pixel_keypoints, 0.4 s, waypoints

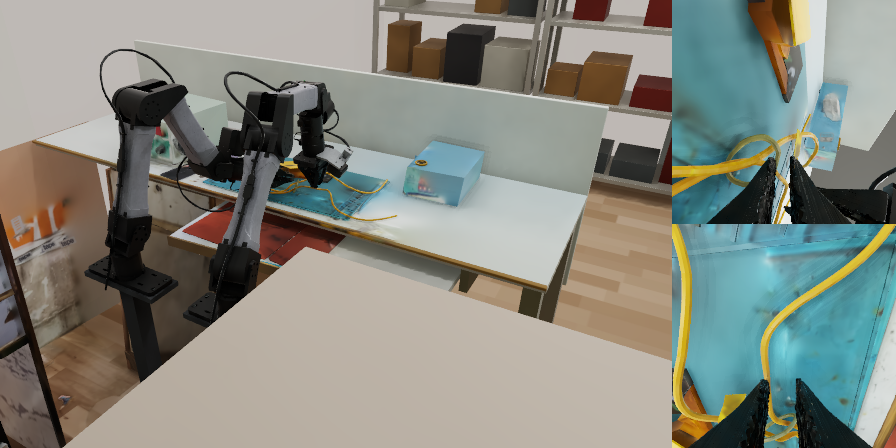R -53 -110 1485, 5 81 58, -49 52 -70, 19. L -126 -126 1522, 80 8 60, 30 -91 -28, 12. Camera 724, 0 -87 -49

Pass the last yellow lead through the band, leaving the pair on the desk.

R478355476485412479475424475 L401418483443422485441434483
